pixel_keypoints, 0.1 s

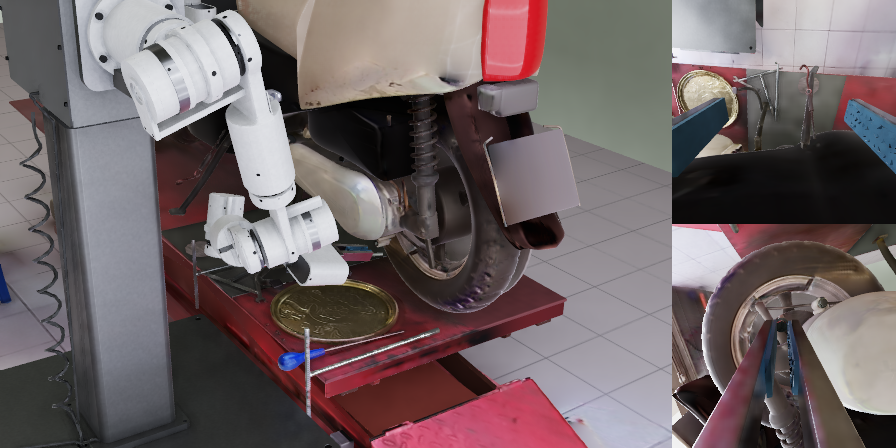R 51 55 1918, 78 3 63, -50 -57 65, 8. L -305 -288 2149, -2 93 37, -58 -31 75, 94. Camera 1036, 0 -91 -41

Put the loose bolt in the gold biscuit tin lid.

R479563512527578517520571515 L356214500345290500371307500
